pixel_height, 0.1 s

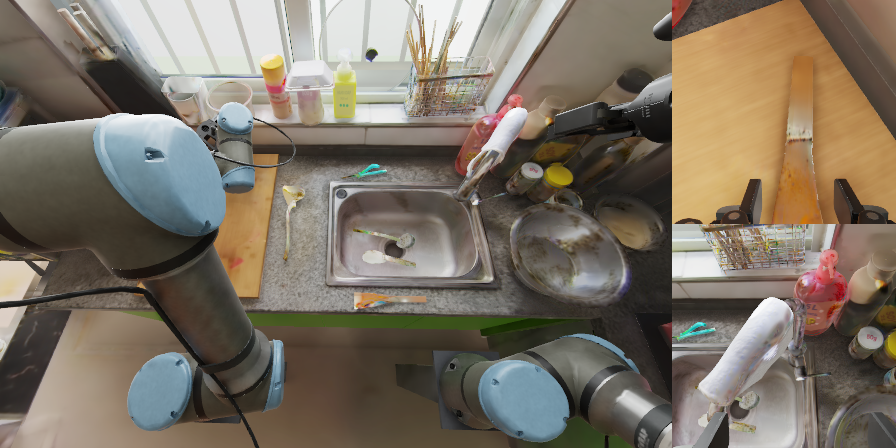R 374 332 318, 0 85 52, 100 1 -2, 88. L -366 725 556, -44 87 22, 44 0 90, 50. Camera 941, -1 90 44, 100 2 0

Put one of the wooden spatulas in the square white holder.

L228172207499500500499
